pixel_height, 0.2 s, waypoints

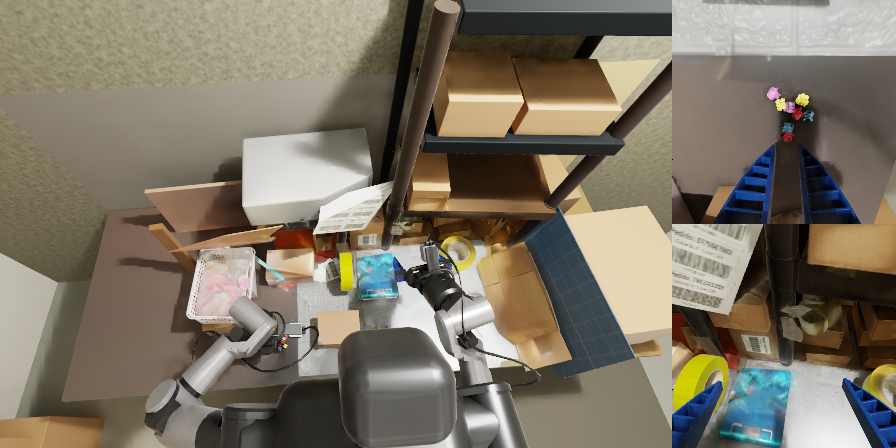R 222 1011 447, -22 55 81, 97 3 25, 102. L -221 1237 256, 2 100 2, 10 2 -99, 19. Camera 1300, -1 87 49, 100 1 0

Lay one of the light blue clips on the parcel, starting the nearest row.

L274340047497506503499
